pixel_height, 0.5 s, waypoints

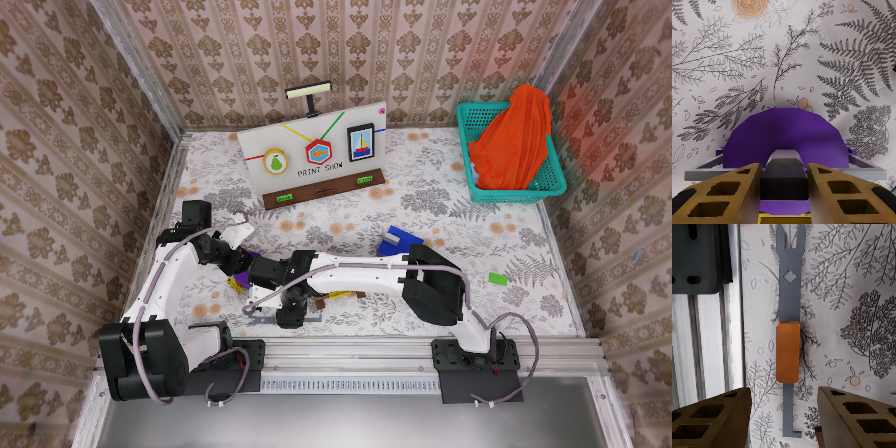R -137 882 256, -24 97 -7, -2 7 100, 37. L -255 851 390, 34 90 29, 75 -8 -65, 24. Camera 949, -2 87 49, 100 3 0

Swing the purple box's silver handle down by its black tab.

R289312067500500500501 L242249111511498501489
